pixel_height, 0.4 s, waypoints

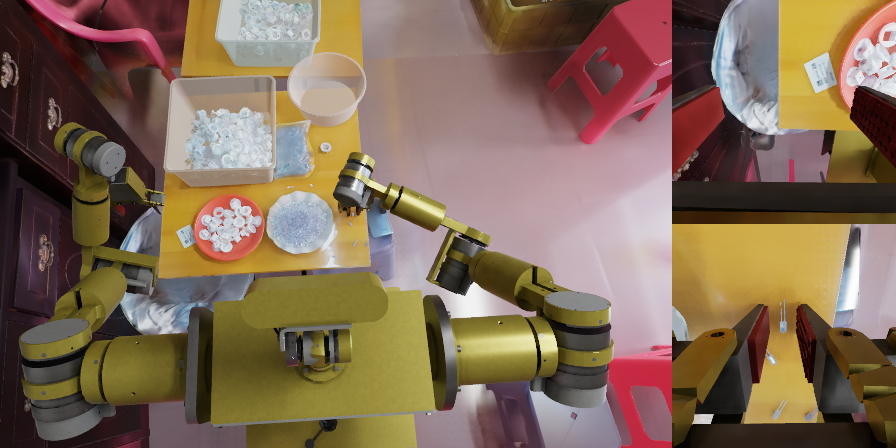R 54 1266 480, -1 100 5, 99 1 11, 20. L -486 1105 416, -2 100 -3, 100 2 7, 83. Camera 1286, 0 94 33, 100 0 0

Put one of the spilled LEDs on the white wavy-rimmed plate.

R353211017500500499497 L142211184
